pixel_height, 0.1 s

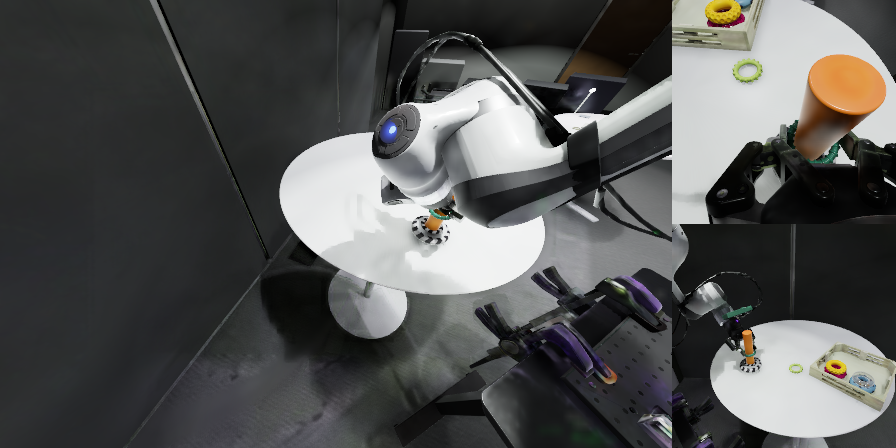R 280 340 383, 61 70 38, 54 -2 -84, 62. Camera 437, 1 72 69, 100 -1 0

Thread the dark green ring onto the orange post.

R438212077501498502460
